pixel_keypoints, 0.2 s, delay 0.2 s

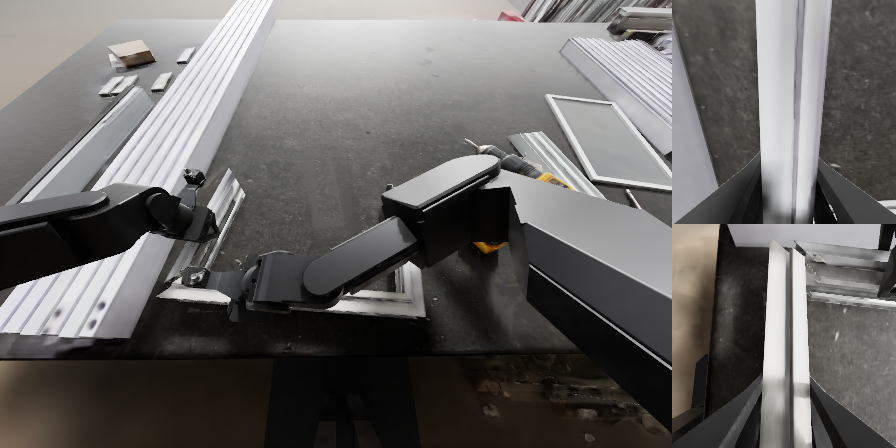R -175 133 410, -59 33 73, 6 -89 45, 37. L -294 18 488, 3 29 96, 99 14 -8, 36. Base. Camera 481, 0 -50 -87

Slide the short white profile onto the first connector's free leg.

R432588506407621508413584499 L326496482379521487360517485 B500500500
